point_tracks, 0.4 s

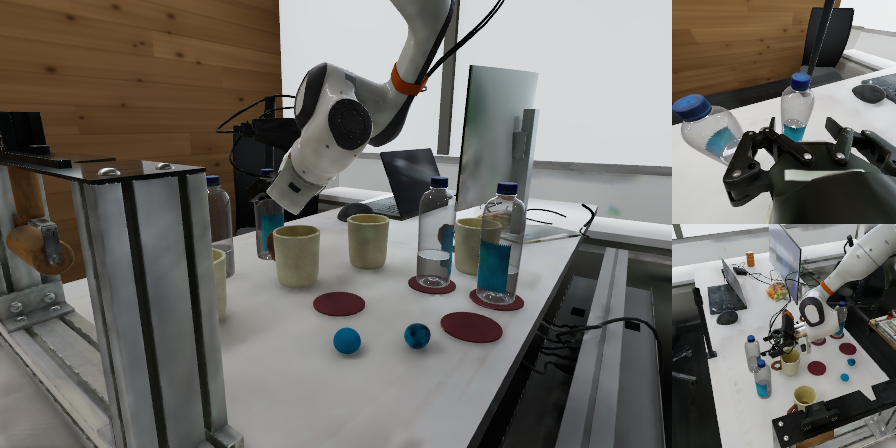R -129 -54 836, -44 24 86, 87 -12 48, 88. Camera 303, 0 -97 -25
0: (296.1, 180.1, 0.732)
1: (252.2, 201.1, 0.810)
2: (299.4, 196.7, 0.861)

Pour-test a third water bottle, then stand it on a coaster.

0: (286.5, 191.9, 0.778)
1: (245.9, 211.4, 0.856)
2: (291.1, 206.4, 0.908)
